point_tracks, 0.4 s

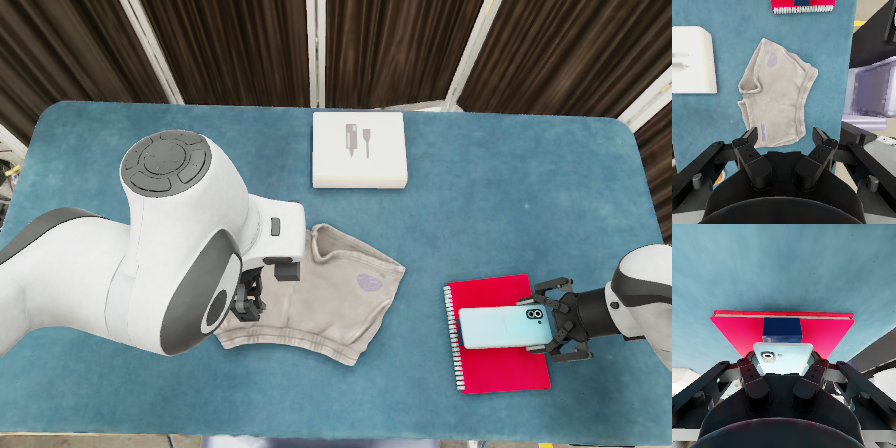R 354 187 803, -60 34 72, 7 92 -38, 70. L -112 76 639, 6 38 92, 2 92 -38, 85. Camera 857, 2 -38 -93
0: (595.7, 313.3, 0.716)
1: (522.8, 301.4, 0.820)
2: (534.2, 351.2, 0.786)
10: (238.0, 249.0, 0.528)
11: (257.9, 311.7, 0.619)
12: (261.5, 242.2, 0.659)

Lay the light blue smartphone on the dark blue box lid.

0: (598.9, 312.7, 0.711)
1: (524.3, 296.8, 0.818)
2: (537.7, 355.0, 0.778)
10: (237.9, 249.1, 0.528)
11: (257.9, 311.8, 0.619)
12: (261.5, 242.2, 0.659)
